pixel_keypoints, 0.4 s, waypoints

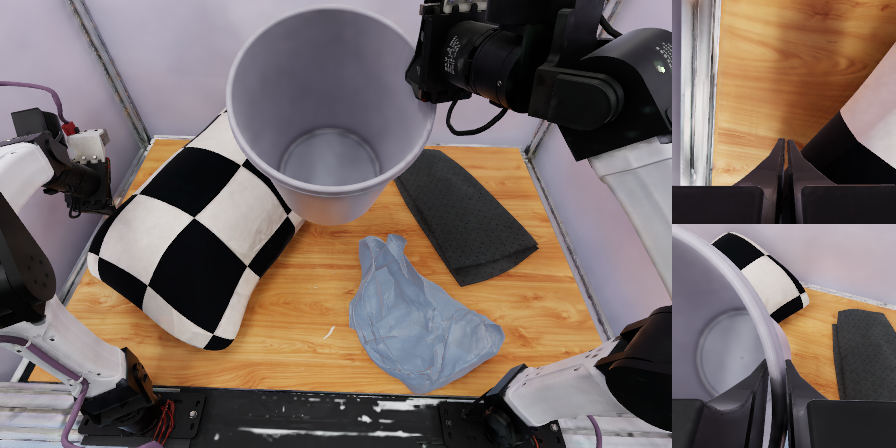R 101 -193 456, -30 -56 77, 95 -21 22, 11. L -472 -33 764, -7 10 99, 99 -8 8, 0. Camera 712, 1 -62 -78

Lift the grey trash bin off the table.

R623269553574215526589214520 L249480473290492477280494477
